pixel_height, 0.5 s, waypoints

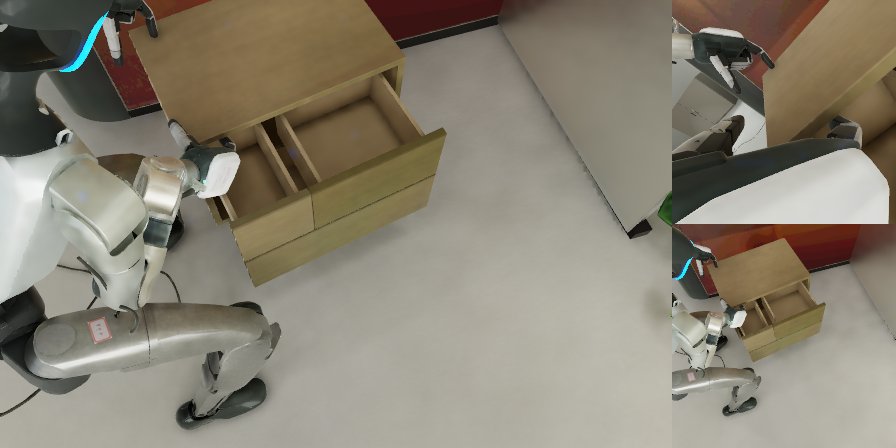R -261 871 617, -40 15 90, 68 70 19, 90, tips -14 83 182, -10 187 174, -18 119 111, -38 113 100, -60 114 95. L -398 855 808, 13 93 -35, 35 29 89, 98, tips -3 71 183, -7 187 180, 3 113 110, 24 115 104, 44 119 101. Camera 1346, -1 90 44, 100 1 0

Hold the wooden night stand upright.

R220141476496513499505t500498500i500501500 L129059473493497506501i500501500
